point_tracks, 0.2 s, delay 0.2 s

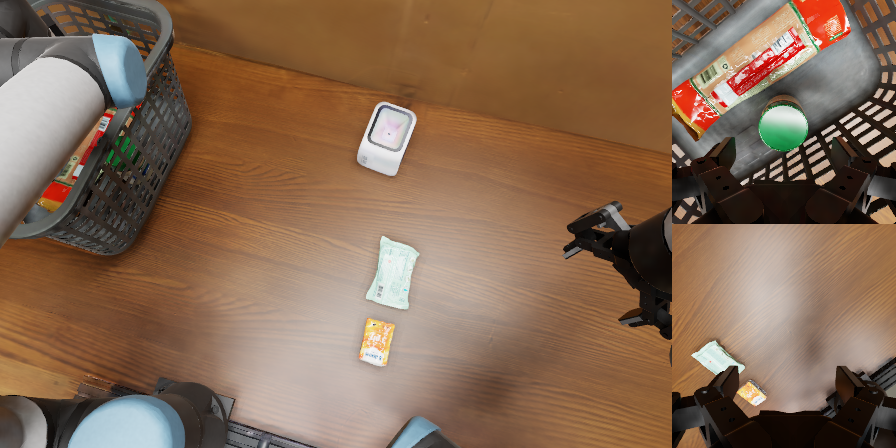R 309 70 502, -1 36 93, 54 79 -30, 85. L -408 -169 737, -1 35 94, 80 -56 22, 85. Camera 820, 0 -34 -94
0: (677.0, 252.8, 0.390)
1: (568.1, 247.8, 0.517)
2: (633.1, 321.9, 0.486)
10: (56.5, 79.4, 0.624)
11: (126.2, 110.4, 0.748)
12: (70.3, 141.8, 0.725)

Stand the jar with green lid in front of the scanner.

0: (676.9, 252.8, 0.390)
1: (568.1, 247.8, 0.518)
2: (633.0, 321.9, 0.486)
10: (71.5, 93.7, 0.654)
11: (136.2, 121.2, 0.778)
12: (82.8, 151.8, 0.755)
